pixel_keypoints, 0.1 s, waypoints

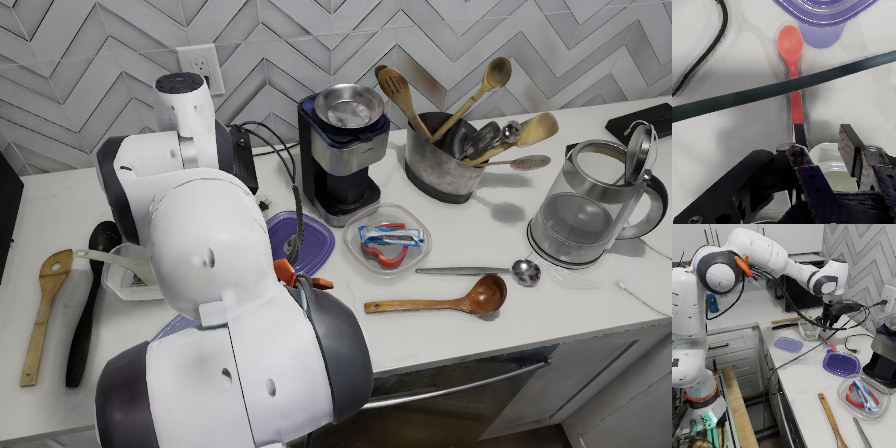R -257 3 963, -10 60 79, 22 79 -57, 29. Camera 865, 0 -62 -78

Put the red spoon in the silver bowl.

R361438510368482511370514508
